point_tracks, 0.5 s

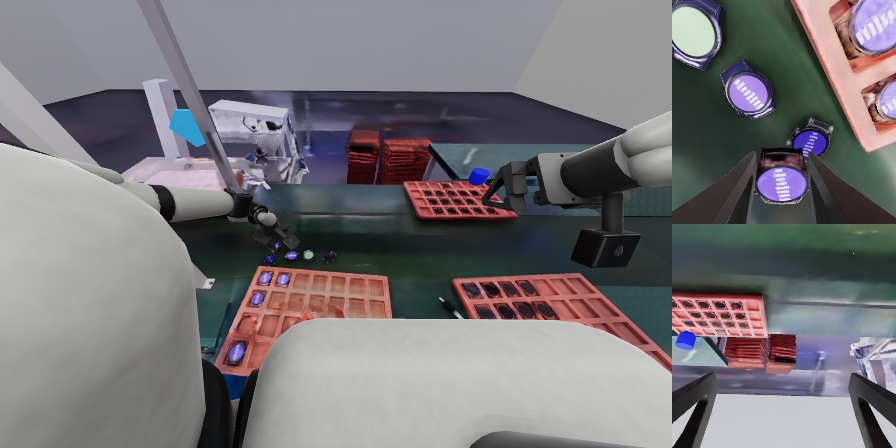R 303 -43 319, -1 17 98, -100 3 -1, 89. L -206 80 661, 0 70 72, -58 58 -57, 35. Base. Camera 598, 1 -70 -71
0: (620.3, 164.8, 0.201)
1: (546.2, 197.9, 0.320)
2: (482.8, 199.9, 0.319)
10: (268.6, 223.0, 0.575)
11: (271.2, 252.1, 0.646)
12: (283.1, 241.9, 0.677)
base: (0.000, 0.000, 0.000)

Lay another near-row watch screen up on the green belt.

0: (620.4, 164.9, 0.201)
1: (546.3, 198.0, 0.320)
2: (482.7, 199.9, 0.319)
10: (277.6, 213.3, 0.630)
11: (280.4, 241.1, 0.700)
12: (288.8, 232.2, 0.731)
